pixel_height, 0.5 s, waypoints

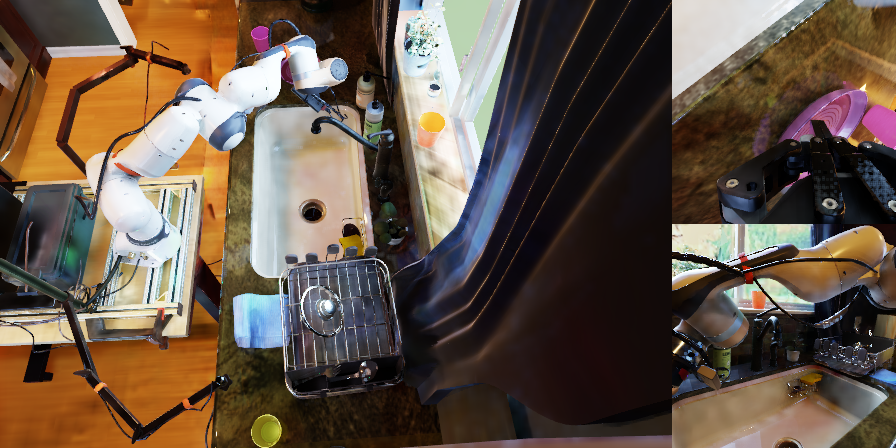R -117 1256 1270, -38 72 58, -76 -60 25, 1. Camera 1303, 0 89 45, 100 -1 0

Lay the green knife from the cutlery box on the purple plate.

R304080046500498499499
